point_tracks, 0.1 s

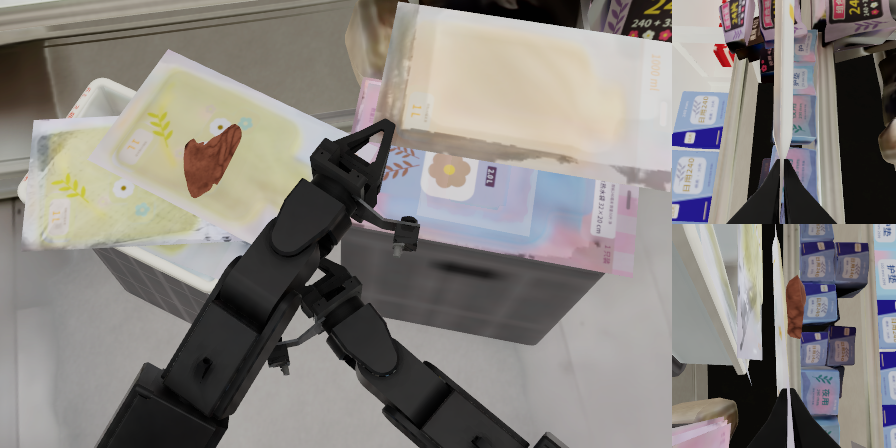R -49 36 1019, -59 -76 28, 0 -35 -94, 1. L 53 -103 918, 59 -76 27, 4 36 93, 1. Camera 1542, 0 -37 -93
0: (354.9, 330.7, 0.986)
1: (296.5, 256.0, 1.029)
2: (295.8, 250.5, 1.009)
10: (319.8, 212.9, 0.886)
11: (384.3, 135.1, 0.928)
12: (384.6, 126.0, 0.908)

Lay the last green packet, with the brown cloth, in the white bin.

0: (323.9, 338.8, 0.982)
1: (265.3, 263.8, 1.024)
2: (264.2, 258.9, 1.005)
10: (319.9, 213.1, 0.886)
11: (384.4, 135.0, 0.928)
12: (384.7, 126.6, 0.909)
